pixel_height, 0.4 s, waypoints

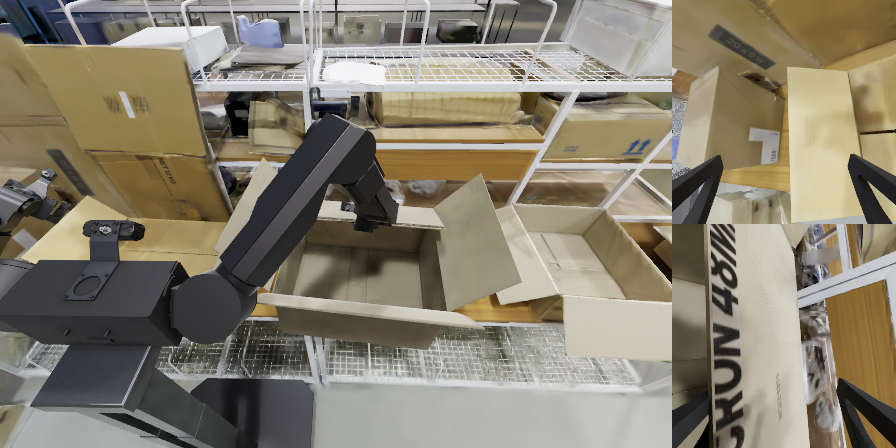R 66 644 699, -42 59 69, 16 -70 69, 81. L -900 577 672, -42 60 68, 78 63 -7, 99. Camera 1014, -1 71 70, 100 1 0

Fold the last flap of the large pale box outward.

R361175460514503486501 L045202436501501500501
